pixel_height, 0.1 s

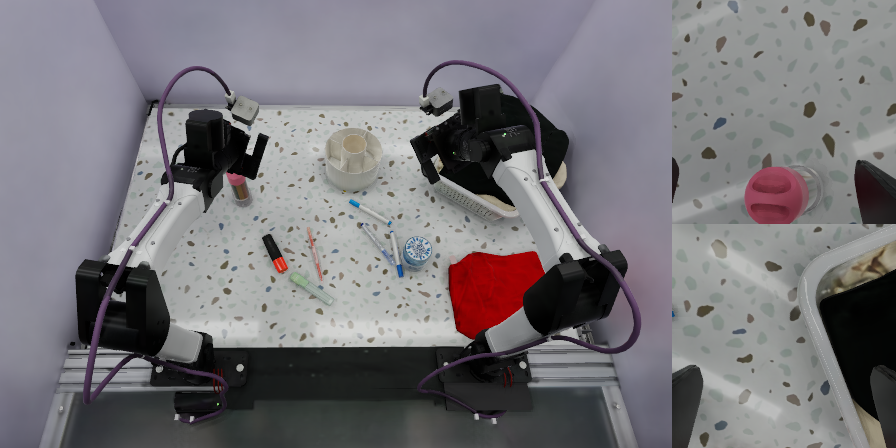R 246 720 547, -23 76 61, 83 -18 53, 87. L -201 740 582, 16 49 86, 93 23 -30, 87. Camera 945, 2 88 47, 100 -3 0

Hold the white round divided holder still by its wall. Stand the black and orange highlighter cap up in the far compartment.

R416134219528512517487 L244172185494531542500
